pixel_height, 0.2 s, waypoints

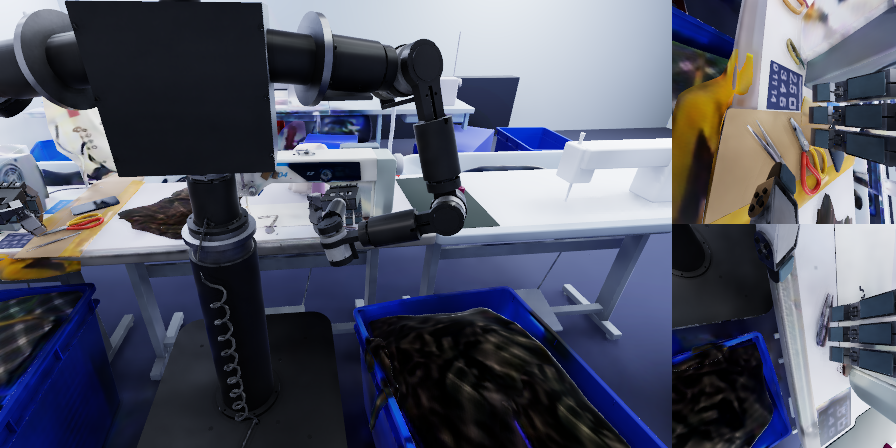R -9 594 1015, 1 99 -11, -72 -7 -69, 87, tips -111 -50 140, -139 -148 137, -114 -169 137, -89 -187 130. L -915 558 971, 0 97 24, -74 -16 66, 48, tips -111 63 133, -113 118 134, -88 136 133, -66 157 126. Camera 621, 0 49 87, 100 0 0

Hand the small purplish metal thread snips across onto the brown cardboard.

R333230024500501500499t500500500i500500500m500500500r500500500 L038227061499500500499t500500500
